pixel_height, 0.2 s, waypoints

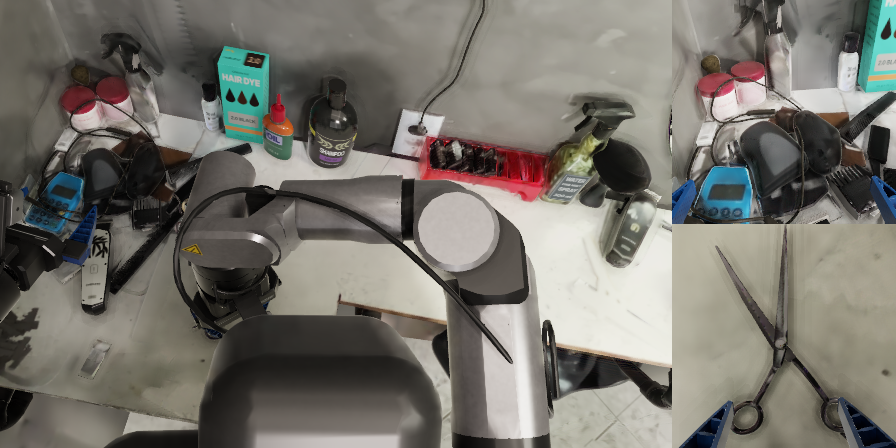R -64 822 299, 7 99 -11, -83 0 -55, 62. L -334 737 435, 22 27 94, 97 2 -23, 101. Camera 863, 8 86 50, 100 -10 0

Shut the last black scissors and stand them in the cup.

R233317028500500500501
